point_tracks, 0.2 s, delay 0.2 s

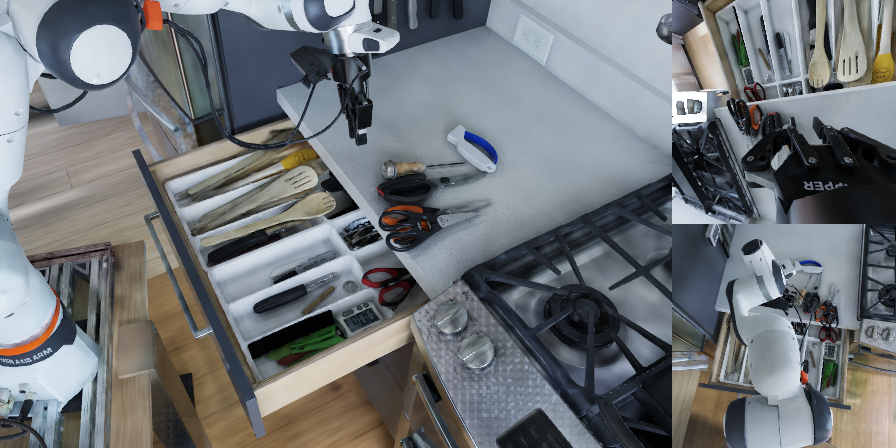R 43 -173 1092, 11 84 53, -29 -48 83, 36. Camera 798, 0 -66 -75
0: (352.0, 75.2, 1.029)
1: (362.6, 140.6, 1.069)
2: (353.5, 130.7, 1.115)

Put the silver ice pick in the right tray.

0: (384.0, 75.9, 1.050)
1: (394.0, 140.7, 1.081)
2: (384.4, 132.7, 1.129)
